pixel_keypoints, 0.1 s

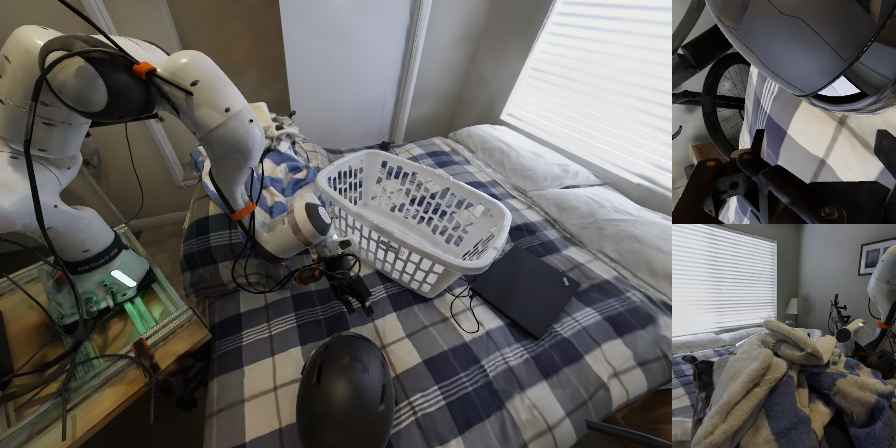R 68 238 645, 47 88 -3, -43 26 86, 88. Camera 732, 1 -72 -69

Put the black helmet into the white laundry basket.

R505585536538647528517642535
